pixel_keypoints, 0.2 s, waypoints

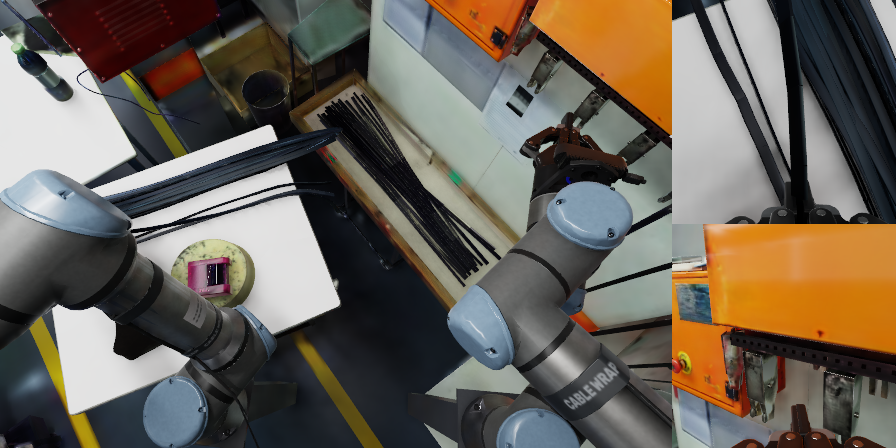R 376 -167 650, 32 -84 43, 95 29 -15, 0. L -620 28 1061, -24 26 93, 3 -96 28, 7. Camera 1071, -4 -36 -93

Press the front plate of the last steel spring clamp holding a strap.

R723435501723345501736350501 L216536531238551526239561527
